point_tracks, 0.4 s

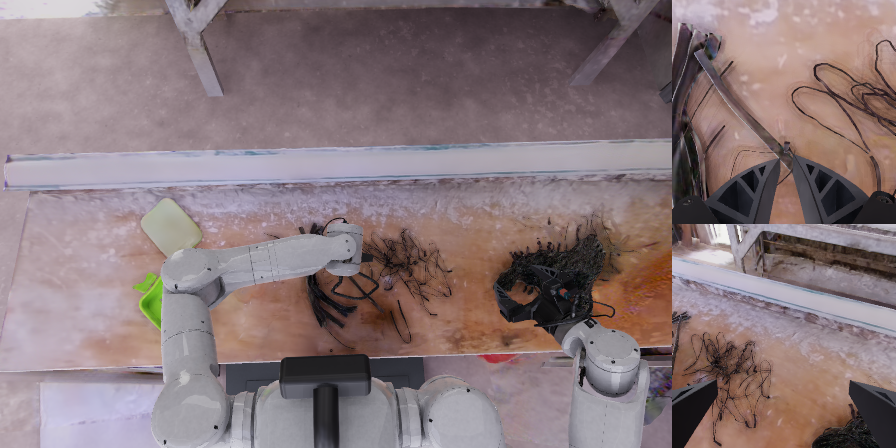R 385 120 1012, -34 -49 80, 91 -39 14, 89. L 17 95 1258, 0 16 99, 100 7 -1, 19. Camera 1271, 1 -33 -94
0: (556.4, 317.0, 0.916)
1: (494.5, 290.7, 1.005)
2: (538.3, 270.0, 1.020)
10: (343.1, 255.5, 1.140)
11: (349.8, 260.5, 1.258)
12: (335.2, 259.4, 1.259)

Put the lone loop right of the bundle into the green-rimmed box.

10: (343.4, 256.8, 1.152)
11: (349.7, 261.7, 1.270)
12: (335.6, 260.6, 1.271)
